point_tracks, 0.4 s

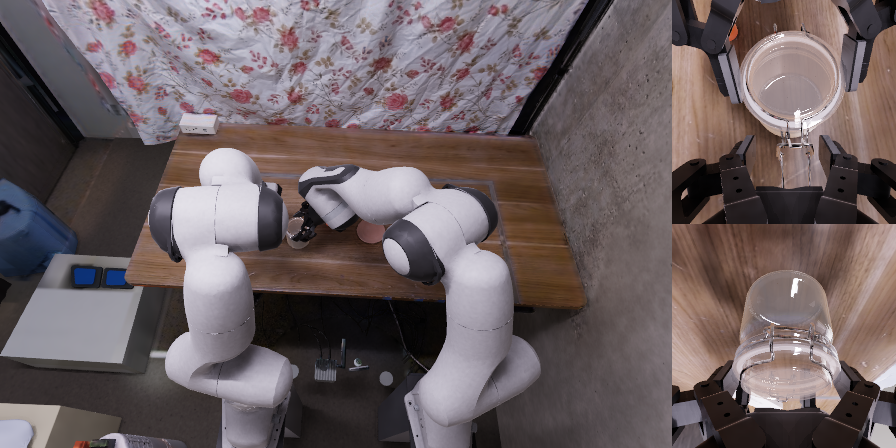R -131 11 1239, -67 39 64, -1 85 -53, 76. L -183 10 1256, 42 53 74, -12 84 -53, 52. Camera 1141, 2 -53 -85
0: (319.5, 212.3, 1.162)
1: (297.1, 215.0, 1.264)
2: (295.0, 240.0, 1.213)
10: (260.4, 206.6, 1.167)
11: (278.7, 236.2, 1.237)
12: (282.9, 217.9, 1.275)

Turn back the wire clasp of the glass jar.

0: (319.5, 212.3, 1.162)
1: (296.7, 220.0, 1.253)
2: (295.5, 234.6, 1.224)
10: (258.9, 208.5, 1.163)
11: (278.9, 232.1, 1.245)
12: (280.5, 224.0, 1.262)
